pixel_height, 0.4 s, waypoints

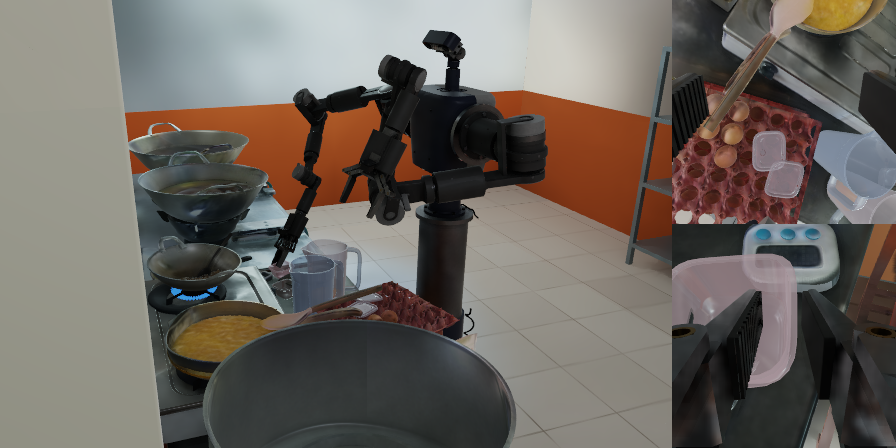R -214 905 2068, -41 76 -52, -63 17 75, 22. L 46 474 1396, -42 89 -15, -75 -25 61, 75. Camera 950, 0 34 94, 100 0 0

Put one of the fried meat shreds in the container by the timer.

R276249096501502501501 L355210476
